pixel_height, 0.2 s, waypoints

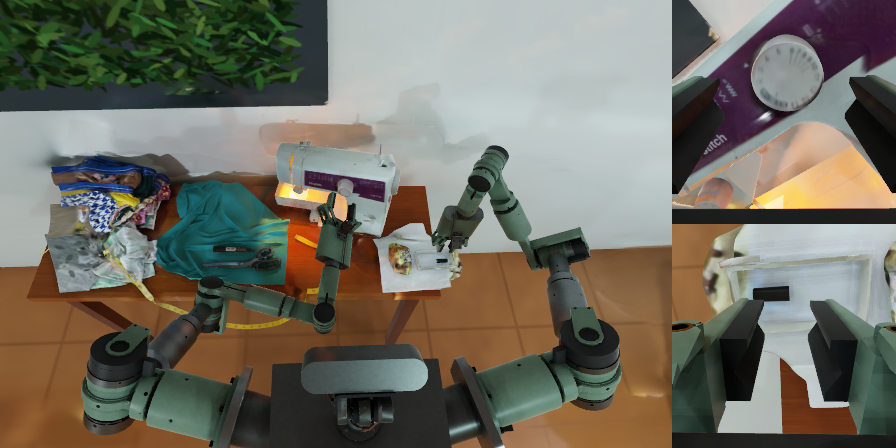R 332 1074 534, 0 100 -1, -100 0 3, 23. L 26 974 630, 14 -1 99, 79 61 -11, 60. Camera 1231, 1 87 49, 100 -1 0

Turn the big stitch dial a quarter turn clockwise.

R445247157500500500501 L341209256500500500502
